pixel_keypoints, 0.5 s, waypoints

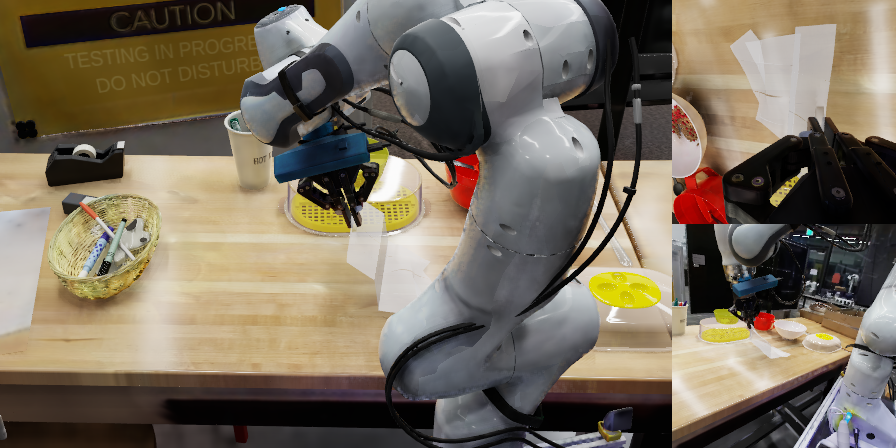R 27 -9 1371, 30 78 54, -95 20 24, 8. Camera 917, 0 -81 -59

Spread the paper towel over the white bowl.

R526301450571394447558402448
